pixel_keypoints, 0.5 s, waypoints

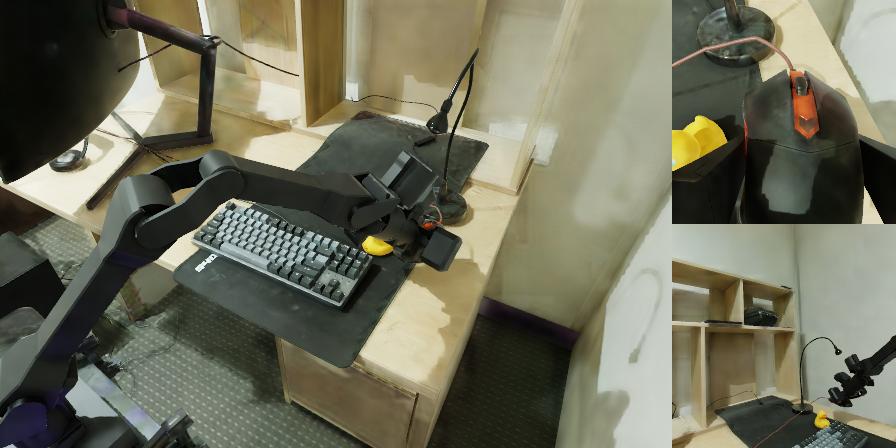R 150 24 782, 52 18 84, 73 43 -54, 59. Camera 622, 0 -77 -64

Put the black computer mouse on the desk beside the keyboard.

R544489480561496478593526478
